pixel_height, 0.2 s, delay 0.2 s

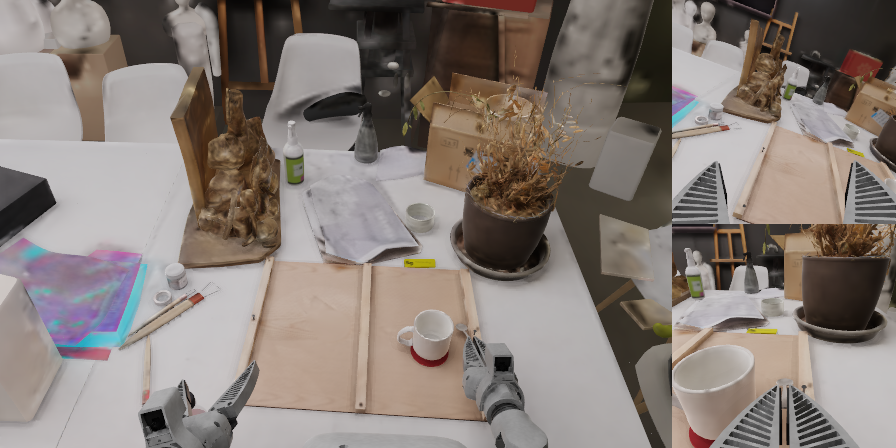R 298 994 764, -2 36 93, 100 0 2, 5. L -196 799 544, 7 34 94, 94 -33 5, 119. Camera 1082, 0 65 76, 100 0 0

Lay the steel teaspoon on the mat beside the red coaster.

R471358051499499500499 L219378283500500500499
